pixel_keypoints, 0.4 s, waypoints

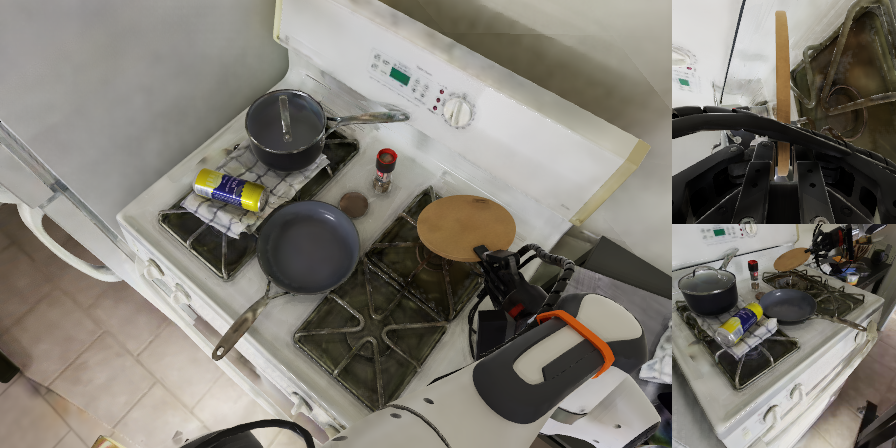R 259 55 767, -27 -58 77, 15 77 63, 11. Camera 827, 1 -45 -89

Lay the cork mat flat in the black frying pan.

R685619470642539477641552469
